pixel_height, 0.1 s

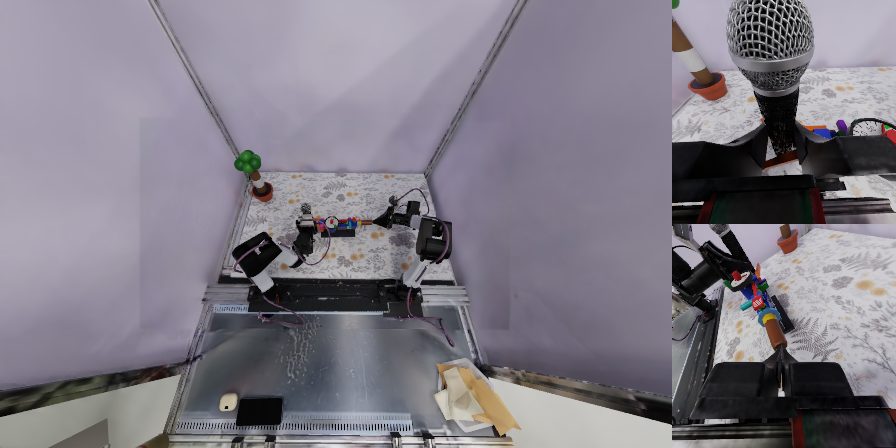R 202 875 522, -95 14 27, 30 38 87, 0. L -139 844 518, -6 -2 100, 100 2 6, 37. Camera 972, 0 87 50, 100 0 0

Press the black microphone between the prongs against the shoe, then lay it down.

R375221097500500500500 L314218139504515491489
